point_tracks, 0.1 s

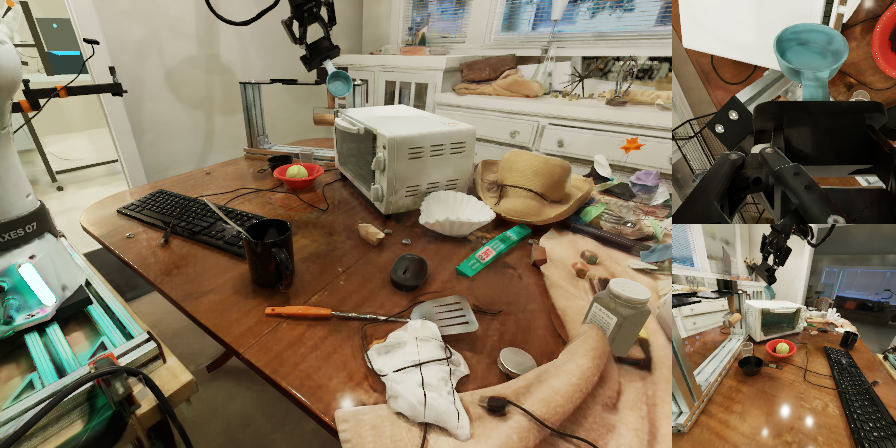R -44 -463 871, 30 68 67, -83 53 -17, 57. Camera 366, -2 -88 -47
0: (302.9, -2.4, 0.790)
1: (331.4, 43.0, 0.877)
2: (307.0, 55.7, 0.864)

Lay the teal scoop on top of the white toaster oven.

0: (328.0, 2.4, 0.766)
1: (353.3, 51.8, 0.832)
2: (343.7, 57.9, 0.817)
